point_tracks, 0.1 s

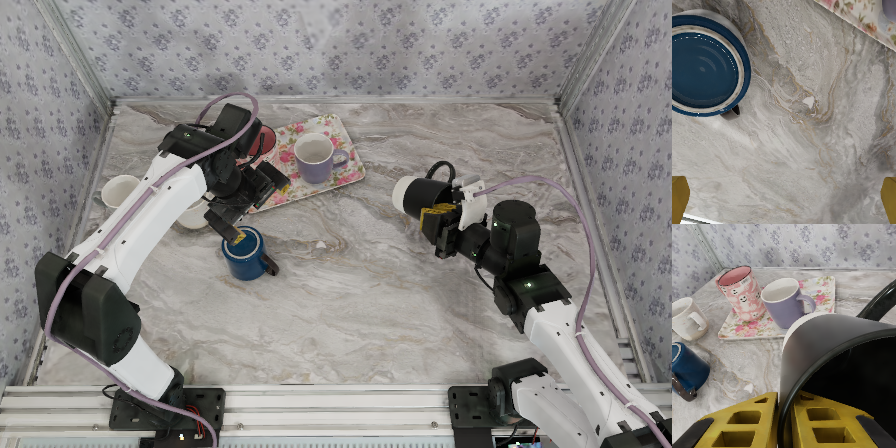R 160 -19 872, -59 -46 66, 80 -31 51, 6. L -136 -21 896, 24 33 91, 66 -74 9, 92. Camera 958, 0 -50 -87
0: (482.2, 247.0, 0.793)
1: (422.7, 215.3, 0.865)
2: (433.2, 210.9, 0.878)
10: (231.0, 186.0, 0.786)
11: (281.2, 189.5, 0.901)
12: (238.7, 235.9, 0.891)

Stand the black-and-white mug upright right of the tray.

0: (494.9, 243.6, 0.788)
1: (445.0, 215.6, 0.883)
2: (454.1, 215.3, 0.891)
10: (237.5, 208.5, 0.802)
11: (271.1, 204.5, 0.929)
12: (221.9, 242.1, 0.910)
